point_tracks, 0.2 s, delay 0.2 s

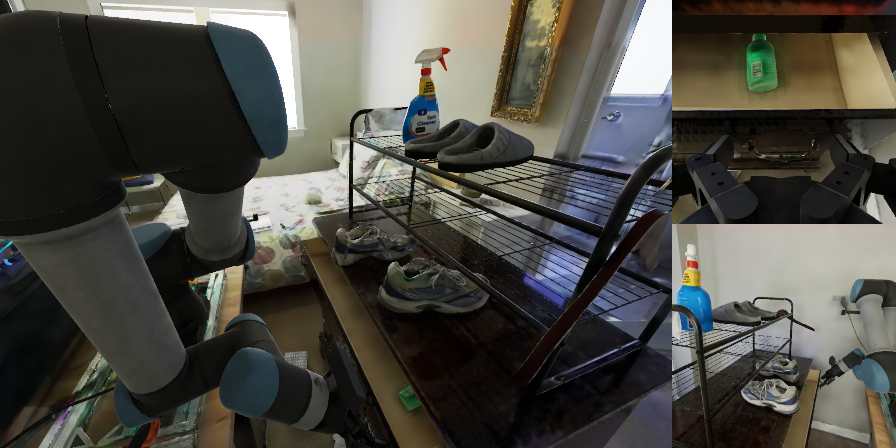R 63 369 509, 65 56 51, 32 41 -85, 85. Camera 474, -3 -90 -44
0: (326.9, 405.4, 0.448)
1: (358.3, 392.9, 0.554)
2: (382.1, 450.3, 0.465)

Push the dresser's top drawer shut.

0: (346.7, 398.0, 0.457)
1: (373.6, 387.2, 0.564)
2: (400.0, 442.3, 0.474)
